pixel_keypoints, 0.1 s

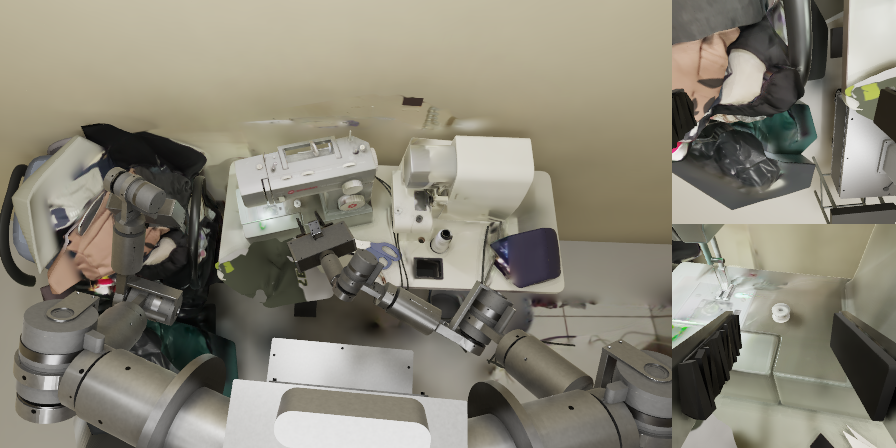R -79 -13 1370, -33 -58 75, 92 -35 14, 48. L -470 6 1326, 1 34 94, 99 12 -6, 96. Camera 1458, 1 -35 -94

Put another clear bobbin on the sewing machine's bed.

R502532505475500505500487506
